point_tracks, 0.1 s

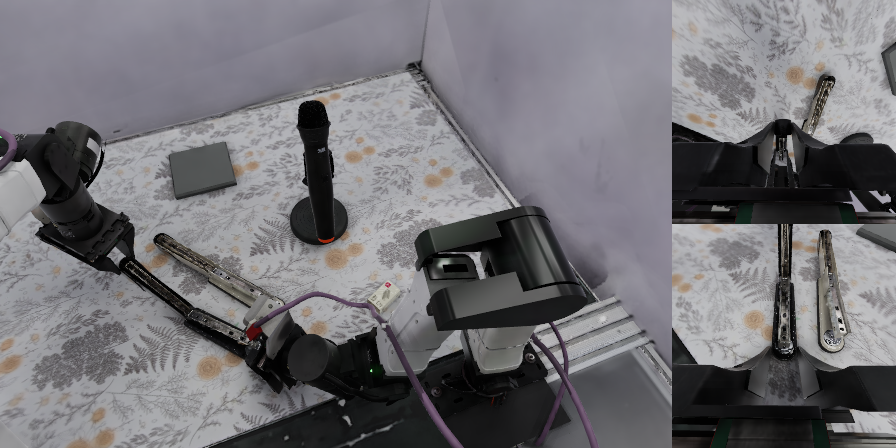R -124 204 725, -83 -14 54, 45 -74 51, 41. L -345 56 711, -18 46 87, 43 -76 49, 28. Camera 729, -1 -58 -82
0: (319.2, 373.4, 0.660)
1: (248.7, 366.9, 0.709)
2: (268.9, 333.8, 0.740)
10: (96.7, 224.9, 0.606)
11: (128.1, 247.7, 0.722)
12: (107.9, 271.8, 0.699)

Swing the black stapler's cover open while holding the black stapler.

0: (318.9, 373.3, 0.659)
1: (254.7, 356.5, 0.718)
2: (261.2, 345.5, 0.728)
10: (98.5, 231.6, 0.646)
11: (124.6, 251.4, 0.762)
12: (107.5, 271.7, 0.741)
